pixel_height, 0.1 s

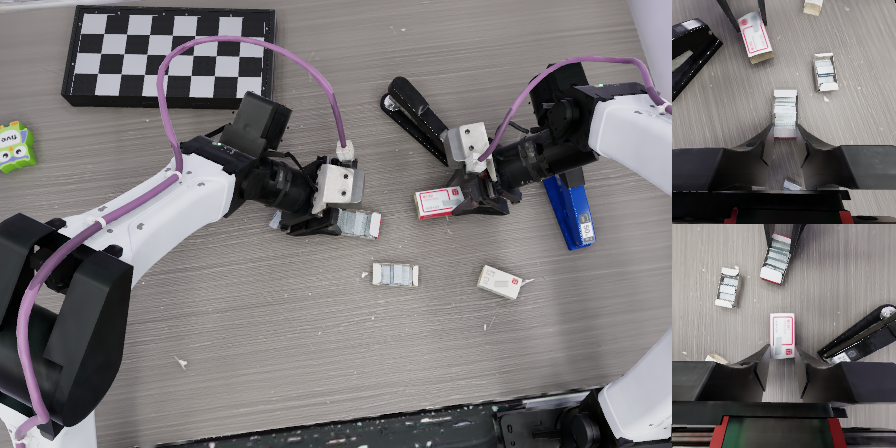R 184 697 237, -76 64 -13, -15 3 99, 39. L 16 709 209, 82 56 -13, -13 -3 -99, 36. Camera 733, 2 96 27, 100 -2 0

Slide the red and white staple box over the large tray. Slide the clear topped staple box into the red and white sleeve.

R439203060504500501497 L321221048504492500497
